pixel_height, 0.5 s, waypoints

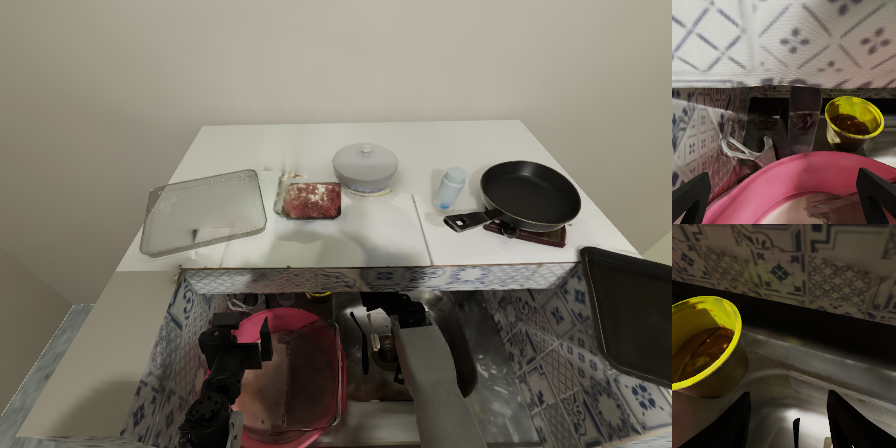R 90 765 490, -42 47 78, 91 14 40, 47. L -198 617 293, -2 35 93, 100 0 2, 89. Base. Camera 1032, 0 72 69, 100 0 0

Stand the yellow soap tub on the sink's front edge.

R352279265501509505493 L245324415 B500500501
